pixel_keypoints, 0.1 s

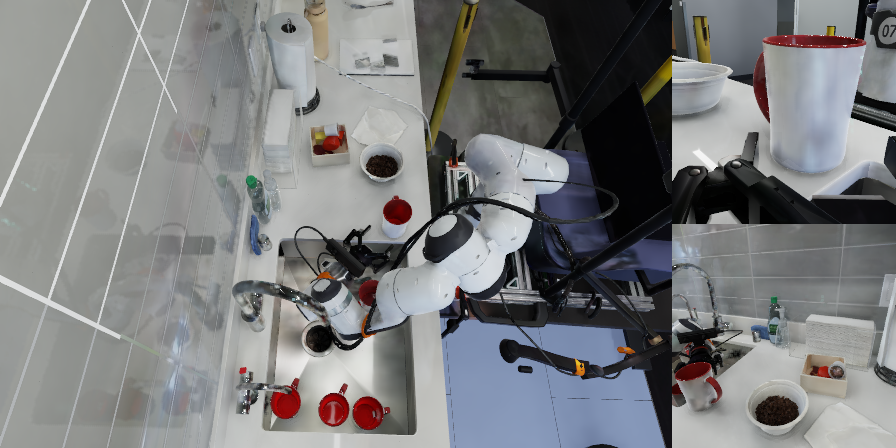R 143 36 1348, 69 -64 33, 72 62 -31, 88. Camera 1262, 0 -45 -89

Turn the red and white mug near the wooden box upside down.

R524547505539495504562525506
